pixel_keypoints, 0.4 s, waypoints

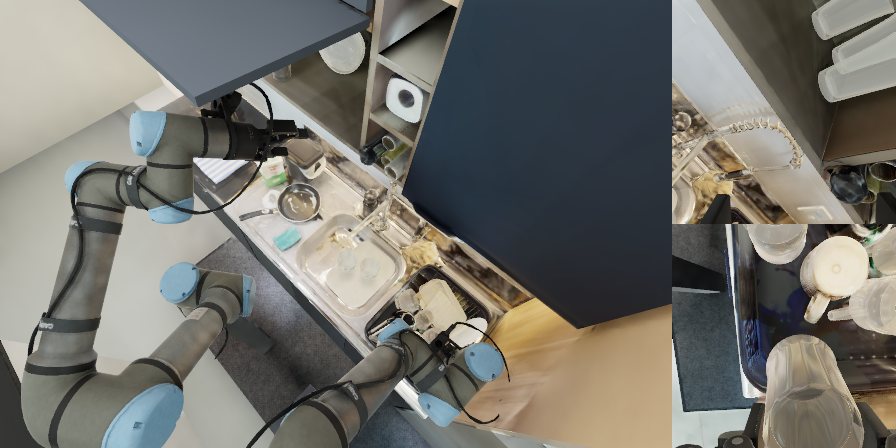R 313 438 944, -1 47 88, 75 -59 32, 56. L -89 -185 736, 76 -13 64, 60 -26 -76, 87. Camera 1300, 0 -47 -88

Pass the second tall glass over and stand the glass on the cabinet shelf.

R619717500601728507610714493 L409460440475447448451502426
